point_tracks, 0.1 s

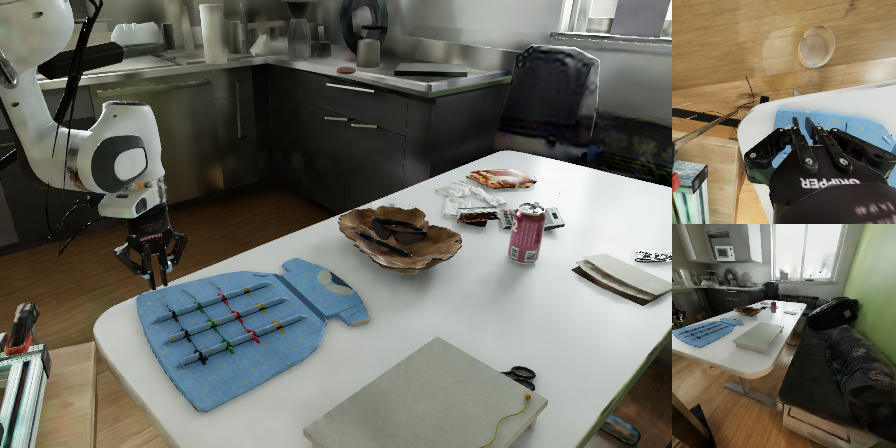R -346 111 1001, 0 90 43, 84 -23 50, 20. Camera 572, 0 -90 -44
0: (148.6, 225.2, 0.950)
1: (147.7, 283.9, 0.991)
2: (168.4, 278.0, 1.011)

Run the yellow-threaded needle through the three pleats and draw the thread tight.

0: (150.0, 195.9, 0.893)
1: (150.3, 259.9, 0.933)
2: (170.6, 252.7, 0.958)
